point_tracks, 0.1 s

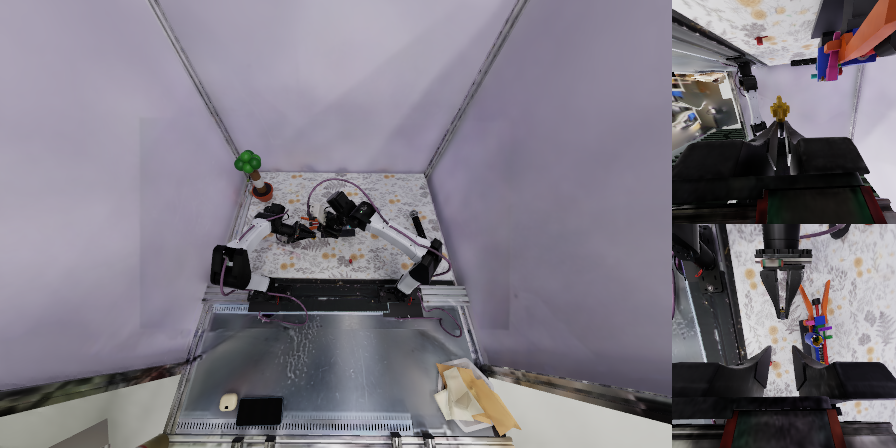R -41 32 831, -67 27 70, 11 -89 45, 36. L -106 50 888, 85 31 43, 10 -89 45, 9. Camera 972, 0 -50 -87
0: (346.2, 224.0, 0.747)
1: (325.4, 237.6, 0.818)
2: (327.1, 225.6, 0.843)
10: (287.2, 227.0, 0.837)
11: (313.1, 232.2, 0.895)
12: (312.1, 238.1, 0.882)

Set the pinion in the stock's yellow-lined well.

0: (342.4, 222.7, 0.749)
1: (320.3, 235.6, 0.815)
2: (322.1, 223.7, 0.840)
10: (287.2, 227.0, 0.837)
11: (312.9, 233.2, 0.893)
12: (312.2, 237.2, 0.884)
